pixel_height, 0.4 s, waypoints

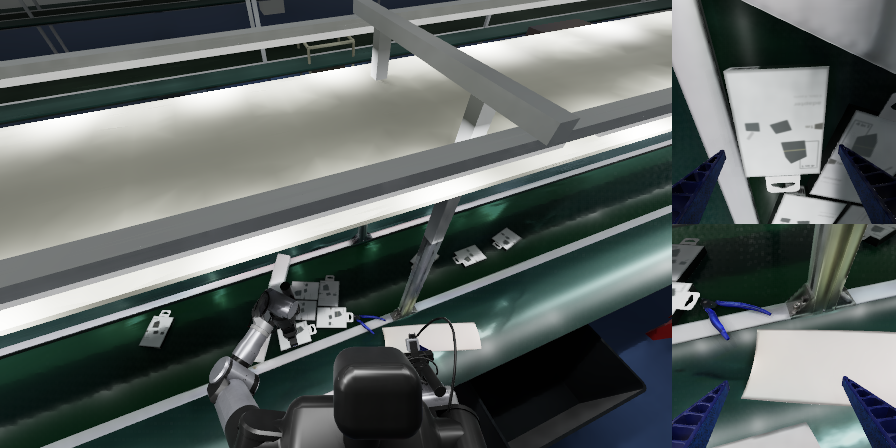R 246 1196 391, -14 59 80, 99 2 16, 103. L -201 1231 466, 0 100 1, -31 0 95, 103. Camera 1284, -1 76 65, 100 2 0

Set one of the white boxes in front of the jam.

L293332045500499501500
